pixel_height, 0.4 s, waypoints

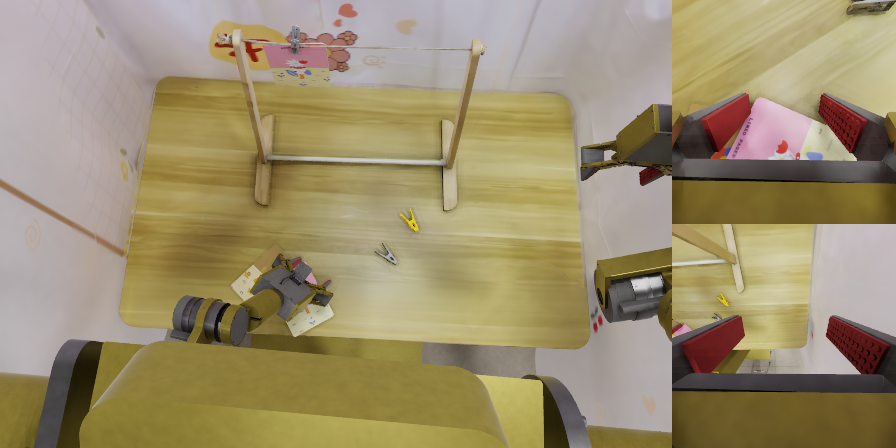R 440 813 316, -1 100 2, 100 1 -9, 83. L -51 1158 228, 31 86 41, 79 0 -61, 73. Camera 1170, 0 96 28, 100 0 0

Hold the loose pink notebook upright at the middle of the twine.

R612178356500500500500 L310293010500495500502
